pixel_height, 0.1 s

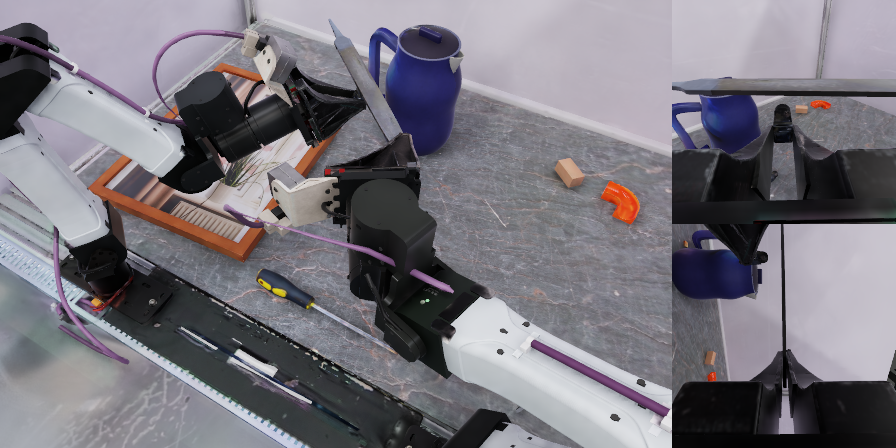R 72 417 450, -2 0 100, -2 -100 0, 4. L 24 464 596, 89 -28 36, 38 -1 -93, 19. Camera 716, 0 78 62, 100 0 0

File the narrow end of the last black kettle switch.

R398143301500500501496 L355096257501501498481
